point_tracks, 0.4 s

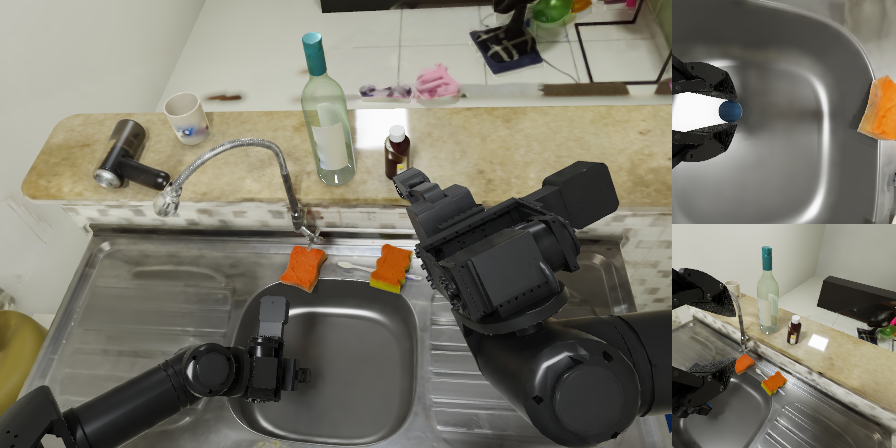R 95 -16 629, -12 -18 98, 43 88 22, 55. L -89 307 1043, 13 29 95, 99 2 -15, 30. Camera 1067, -11 -60 -80
0: (444.9, 230.3, 0.512)
1: (401.1, 183.9, 0.621)
2: (425.1, 237.6, 0.637)
10: (277.9, 373.9, 0.929)
11: (304.1, 375.4, 1.040)
12: (280.4, 373.9, 1.047)

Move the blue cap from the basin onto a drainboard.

0: (444.9, 230.2, 0.512)
1: (401.0, 183.6, 0.621)
2: (425.2, 237.8, 0.637)
10: (275.4, 368.3, 0.911)
11: (295.1, 369.7, 1.024)
12: (285.4, 369.1, 1.027)
